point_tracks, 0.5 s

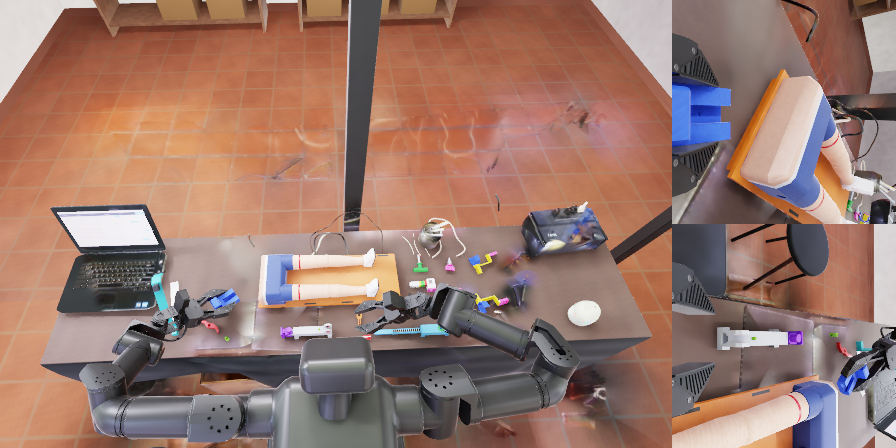R 77 323 1220, -76 38 53, -5 -84 54, 46. L -395 276 1338, 67 -19 72, 63 65 -42, 52. Camera 1339, 0 -54 -84
0: (388.9, 311.0, 1.156)
1: (359.8, 329.8, 1.202)
2: (358.2, 310.4, 1.238)
10: (198.3, 310.7, 1.252)
11: (234.0, 306.1, 1.323)
12: (224.0, 291.8, 1.353)

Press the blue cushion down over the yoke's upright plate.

0: (388.9, 311.0, 1.157)
1: (359.9, 330.0, 1.202)
2: (358.3, 310.2, 1.238)
10: (196.7, 311.5, 1.247)
11: (231.8, 305.5, 1.320)
12: (223.4, 293.4, 1.345)
